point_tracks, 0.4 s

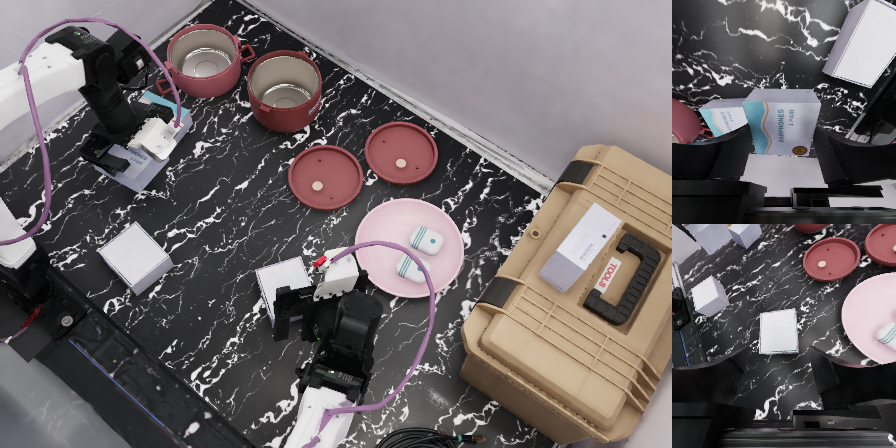R -49 121 1091, -38 -55 75, 92 -16 34, 92. L -368 -127 1201, 22 60 77, -51 74 -44, 89. Camera 1131, 3 -45 -89
0: (333.6, 349.3, 1.001)
1: (273.2, 305.6, 1.072)
2: (337.8, 291.7, 1.110)
10: (97.4, 103.6, 1.108)
11: (110.8, 174.8, 1.177)
12: (149.7, 132.4, 1.224)

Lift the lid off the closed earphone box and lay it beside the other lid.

0: (330.7, 338.1, 1.023)
1: (271.8, 292.9, 1.089)
2: (335.8, 278.7, 1.126)
10: (85.9, 98.0, 1.111)
11: (102.5, 167.3, 1.184)
12: (138.6, 125.8, 1.227)
